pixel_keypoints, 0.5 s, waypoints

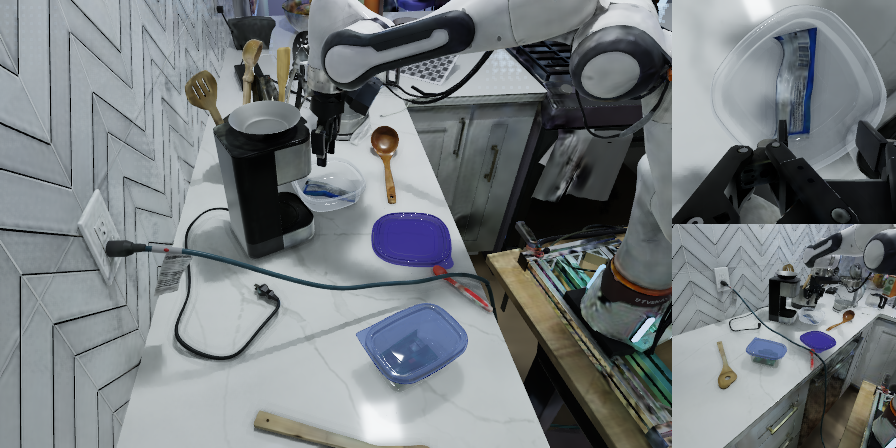R -23 -156 1050, -4 77 63, -30 60 -74, 58. Camera 688, 0 -76 -66

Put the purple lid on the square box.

R491328506496388504487411511
